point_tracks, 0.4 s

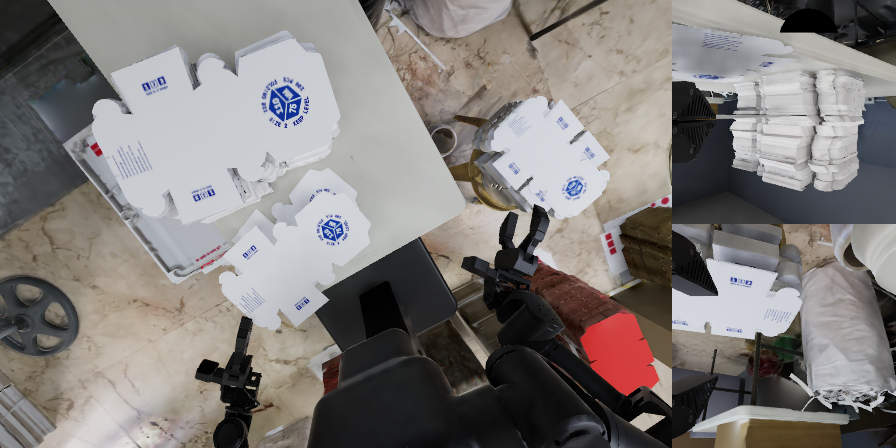R 502 -35 789, 35 -90 25, 21 -19 -96, 75. L -231 253 771, 23 -95 -23, 0 23 -97, 1. Camera 781, 0 24 -97
0: (517.0, 252.7, 0.759)
1: (511.8, 214.6, 0.835)
2: (541.4, 206.2, 0.744)
10: (239.5, 361.2, 0.798)
11: (245.4, 324.4, 0.761)
12: (247.8, 319.8, 0.781)

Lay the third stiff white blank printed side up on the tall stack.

10: (223.9, 369.5, 0.742)
11: (233.0, 330.9, 0.705)
12: (235.8, 326.1, 0.725)
